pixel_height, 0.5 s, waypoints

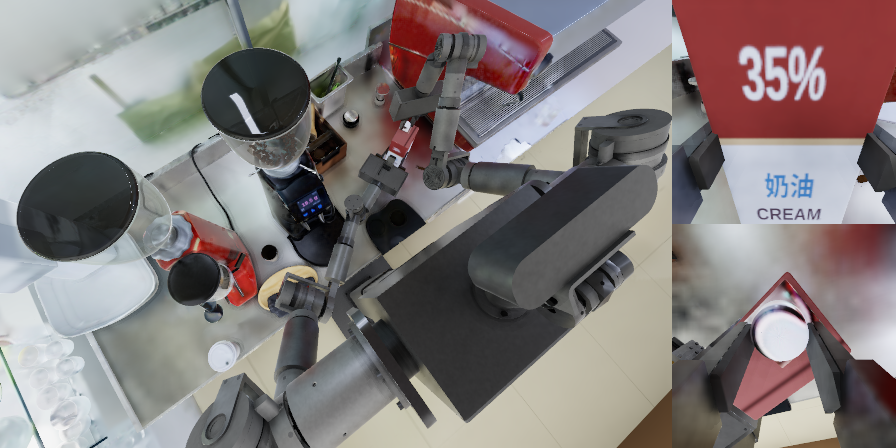R 251 821 570, -2 100 0, 96 2 29, 29. L 236 906 517, 51 9 85, 86 -1 -51, 57. Camera 1038, 1 97 26, 100 -1 0

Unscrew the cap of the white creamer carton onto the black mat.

R408123220502387498493 L398152131500500500494
